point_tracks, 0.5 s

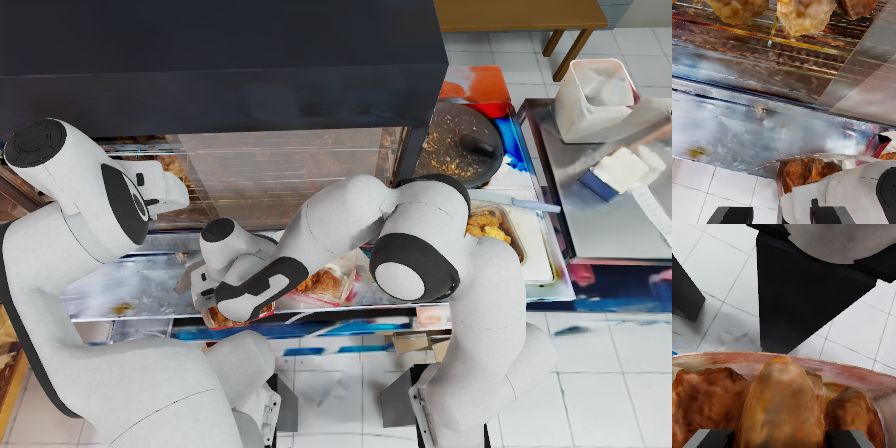R -247 194 1024, -3 65 76, -92 28 -28, 39. L -353 -12 723, -5 28 96, 97 -23 12, 24. Camera 1100, 1 -46 -89
0: (231.1, 274.1, 0.933)
1: (250.3, 296.4, 1.032)
2: (227.4, 304.1, 1.016)
10: (106.5, 193.3, 0.608)
11: (152.1, 214.3, 0.726)
12: (126.9, 220.0, 0.720)

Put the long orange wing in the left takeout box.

0: (230.8, 276.4, 0.951)
1: (248.2, 299.0, 1.050)
2: (226.6, 305.9, 1.033)
10: (106.6, 193.3, 0.608)
11: (152.3, 214.3, 0.726)
12: (126.9, 220.0, 0.721)
